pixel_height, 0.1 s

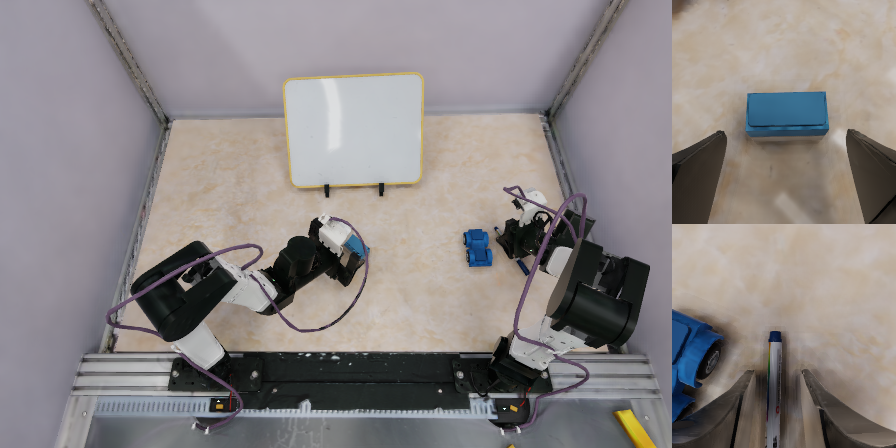R 389 937 494, -32 54 78, 92 -1 39, 35. L -8 904 445, 69 32 65, 69 0 -73, 87. Camera 960, -3 87 50, 100 4 0

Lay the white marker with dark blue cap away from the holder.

R506237016497502501465 L347250056500500500501
